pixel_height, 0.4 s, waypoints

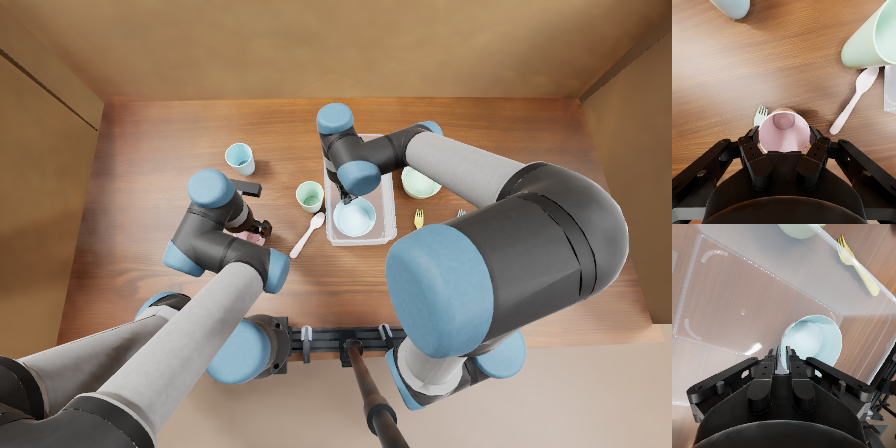R 24 854 350, 10 97 -21, 42 -23 -88, 13. L -235 838 244, 0 100 0, 98 0 -18, 73. Camera 918, 0 95 30, 100 0 0

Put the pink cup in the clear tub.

R346193094499499500512 L249218160500499500460
